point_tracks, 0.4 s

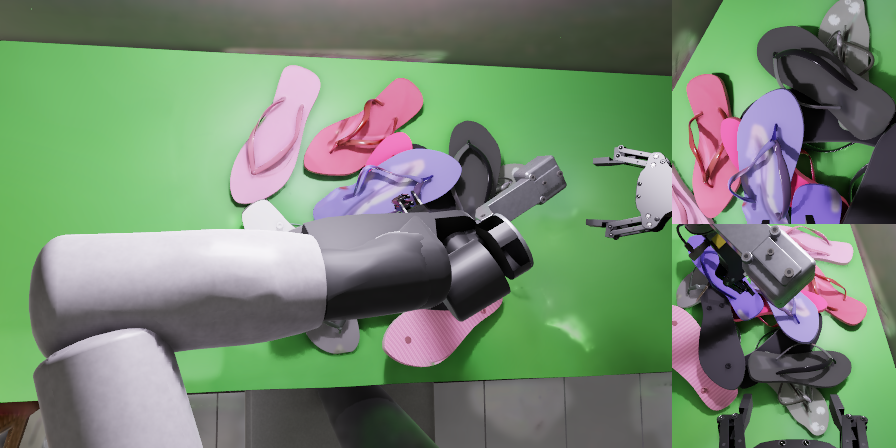R 334 -40 621, -68 -5 73, 17 -98 10, 70. L 106 -11 714, -11 -18 98, 52 83 22, 33. Camera 848, 15 -7 -99
0: (722.0, 192.5, 0.534)
1: (598.1, 227.8, 0.617)
2: (606.6, 157.5, 0.626)
10: (435.1, 233.6, 0.597)
11: (418.3, 231.7, 0.720)
12: (400.7, 201.3, 0.708)

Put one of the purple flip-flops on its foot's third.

0: (721.9, 192.6, 0.534)
1: (598.0, 228.0, 0.617)
2: (606.5, 157.7, 0.626)
10: (428.7, 230.0, 0.619)
11: (413.3, 228.2, 0.742)
12: (396.3, 199.4, 0.730)
